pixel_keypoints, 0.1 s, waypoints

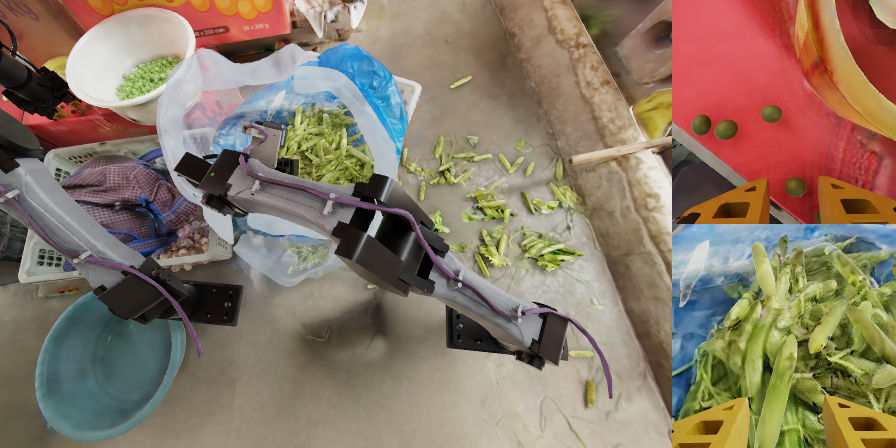R -115 -143 575, 28 -58 76, 95 28 -14, 33. L -645 -278 631, -21 5 98, 67 -72 18, 20. Camera 737, -5 -29 -96

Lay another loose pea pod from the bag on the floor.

R423440528437400526461408525 L188287506242319506226338504
